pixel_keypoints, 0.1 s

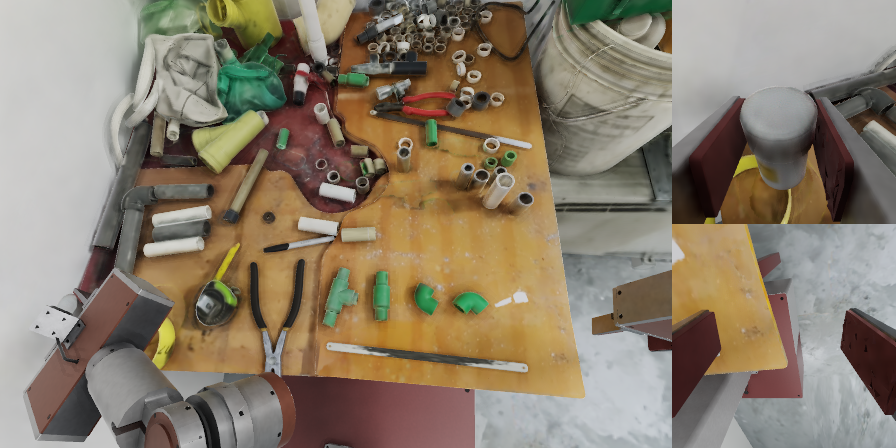R 380 142 433, -2 41 91, 96 27 -10, 63. L -341 111 436, -75 -19 64, 46 -84 29, 31. Camera 589, -15 -34 -93

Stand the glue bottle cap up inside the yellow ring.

R877643500 L267686501251606498228652503
